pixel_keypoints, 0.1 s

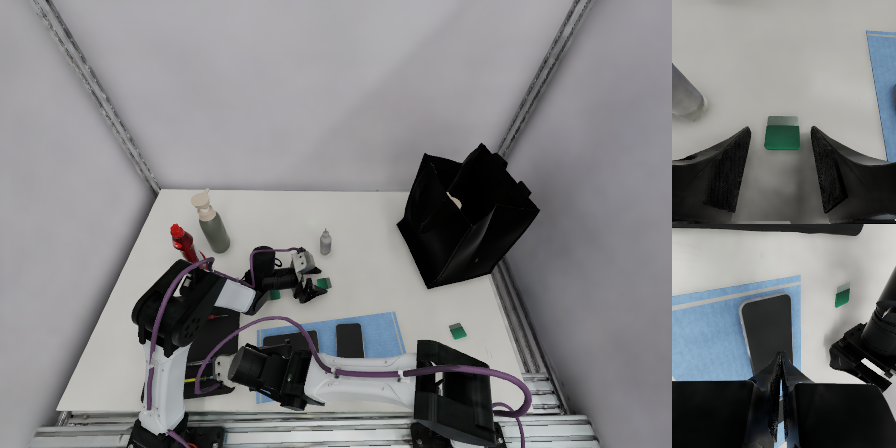R -140 299 743, -44 9 90, -5 -100 7, 0. L -43 162 912, 92 -5 38, 28 76 -58, 60. Camera 842, 2 -62 -79

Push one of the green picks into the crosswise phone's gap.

R457713500441695500441682500 L444595509489609504482569511
